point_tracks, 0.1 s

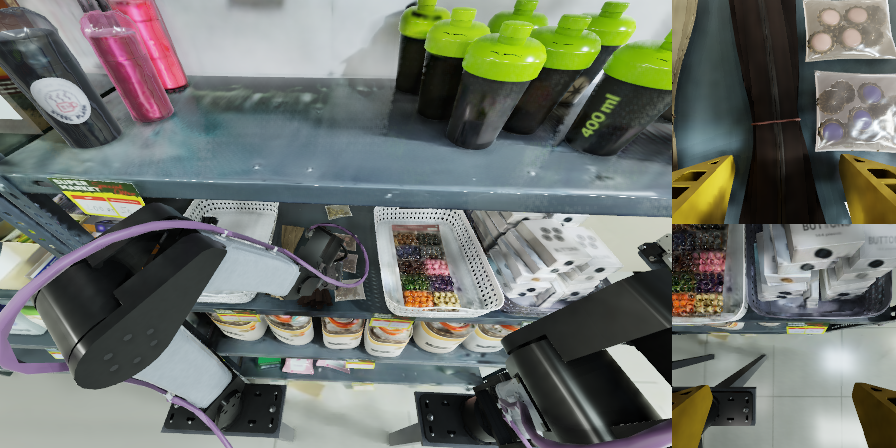R 426 134 370, 1 25 97, 100 1 -2, 93. L -43 121 667, 8 10 99, 99 10 -9, 69. Camera 584, 0 -67 -74
0: (760.3, 327.4, 0.254)
1: (589.1, 315.3, 0.371)
2: (667.9, 316.3, 0.370)
10: (312.0, 274.6, 0.548)
11: (336.5, 272.1, 0.663)
12: (303.2, 268.1, 0.671)

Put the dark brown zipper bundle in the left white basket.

10: (312.2, 275.2, 0.550)
11: (327.6, 273.2, 0.668)
12: (309.4, 271.1, 0.671)
